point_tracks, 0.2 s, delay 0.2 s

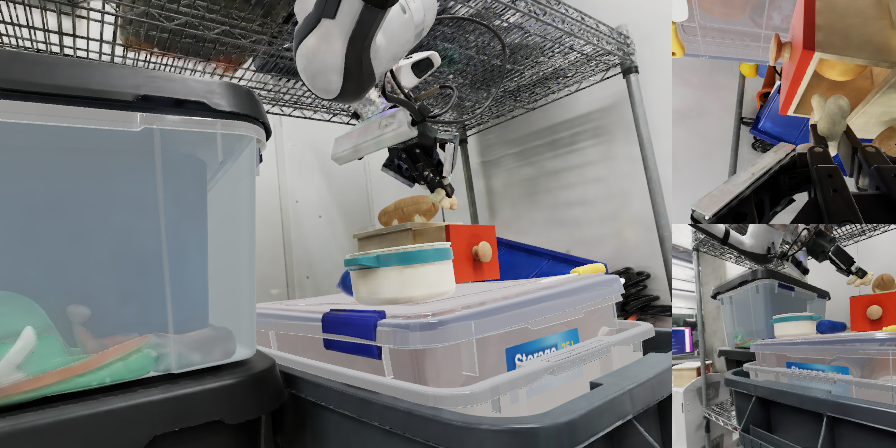R 170 -54 638, 59 70 40, -69 17 70, 16. Camera 291, -9 -99 13
0: (403.6, 130.5, 0.590)
1: (452.4, 187.6, 0.625)
2: (432.8, 192.8, 0.650)

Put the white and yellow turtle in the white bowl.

0: (398.6, 117.4, 0.525)
1: (442.4, 187.3, 0.571)
2: (418.9, 192.2, 0.592)
